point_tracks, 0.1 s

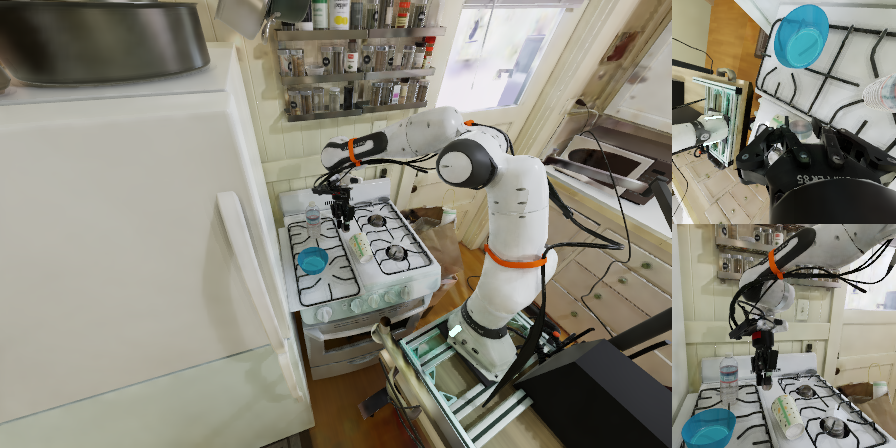R 29 12 973, 6 98 21, -55 -14 82, 43. Camera 799, 1 -74 -67
0: (341.3, 197.8, 0.949)
1: (347.6, 228.2, 0.947)
2: (338.7, 225.9, 0.999)

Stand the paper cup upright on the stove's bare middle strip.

0: (345.4, 193.4, 1.016)
1: (351.5, 220.9, 1.012)
2: (349.4, 221.0, 1.034)
